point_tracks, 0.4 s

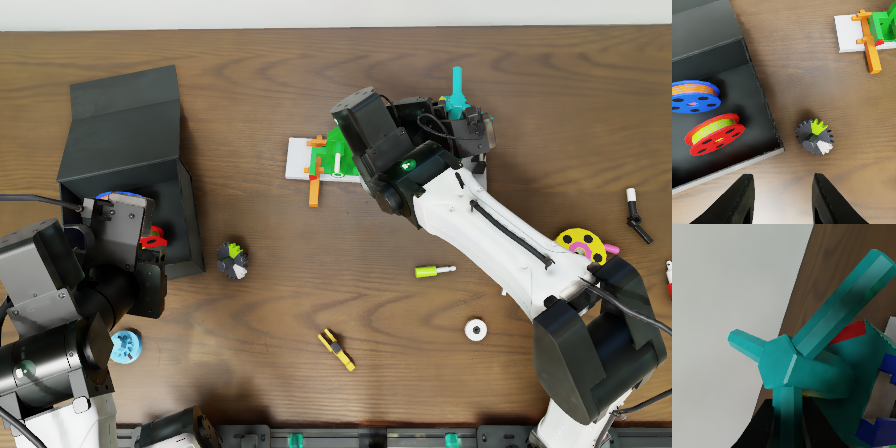R 146 -161 795, 48 -57 66, 32 82 48, 13. L -227 35 685, 11 -37 92, 99 15 -6, 27. Camera 915, -2 -33 -94
0: (405.7, 151.6, 0.715)
1: (437.1, 99.2, 0.787)
2: (442.6, 120.4, 0.802)
10: (100.1, 301.2, 0.575)
11: (168.0, 255.6, 0.684)
12: (130.9, 249.6, 0.687)

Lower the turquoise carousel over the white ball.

0: (399.5, 159.5, 0.741)
1: (432.0, 113.8, 0.817)
2: (435.6, 126.4, 0.826)
10: (99.7, 301.8, 0.572)
11: (168.0, 255.9, 0.682)
12: (130.5, 250.0, 0.685)
